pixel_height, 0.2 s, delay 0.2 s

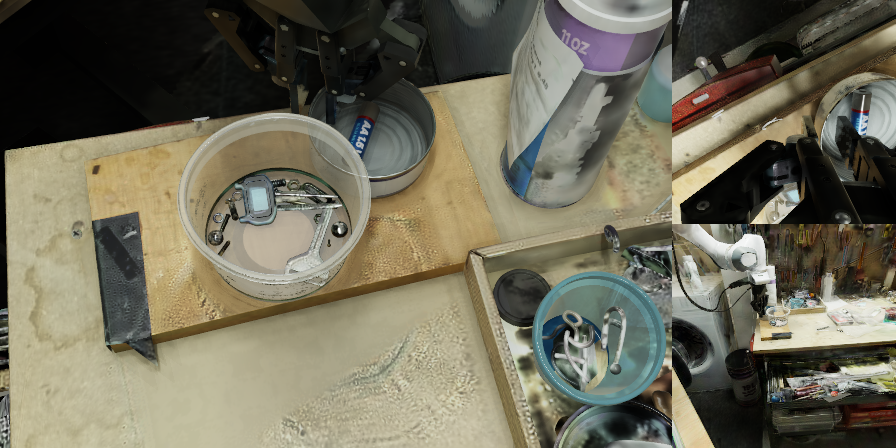R -11 504 353, 0 100 0, 95 0 -31, 22. Camera 562, 0 89 45, 100 0 0

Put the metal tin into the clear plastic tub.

R316106053500499500499
